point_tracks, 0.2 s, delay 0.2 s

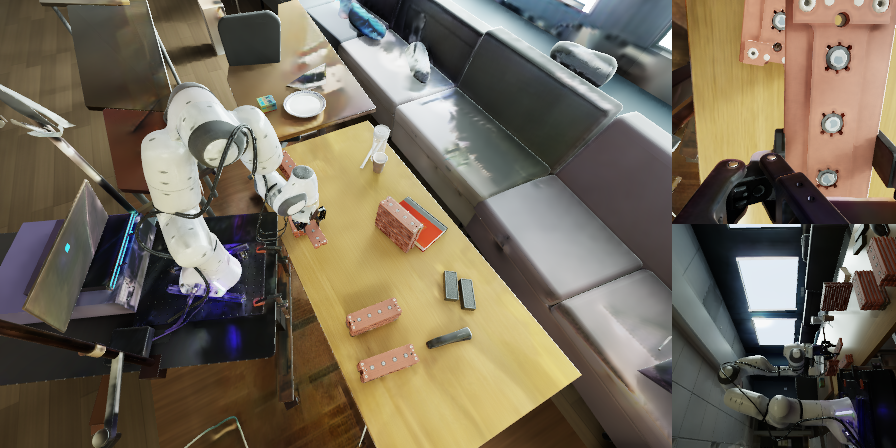R -106 15 1256, 0 53 85, 88 -41 26, 61. Camera 1173, 1 -54 -84
0: (308.7, 211.4, 1.154)
1: (302.2, 231.5, 1.245)
2: (319.5, 223.6, 1.266)

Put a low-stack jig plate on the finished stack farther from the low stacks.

0: (319.0, 221.9, 1.102)
1: (316.1, 240.8, 1.196)
2: (323.9, 235.2, 1.210)
